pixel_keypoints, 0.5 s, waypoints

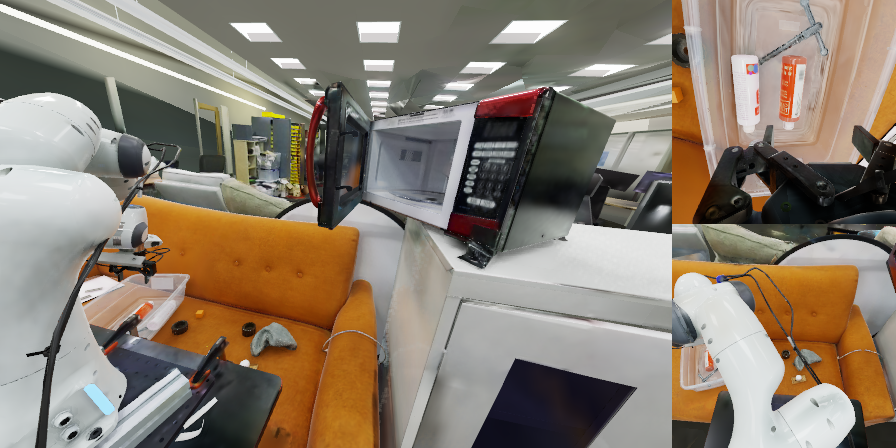R -855 244 912, -28 90 33, -94 -18 -30, 86. Camera 811, 8 -94 -34

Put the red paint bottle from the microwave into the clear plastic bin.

R295521453312561455280557454
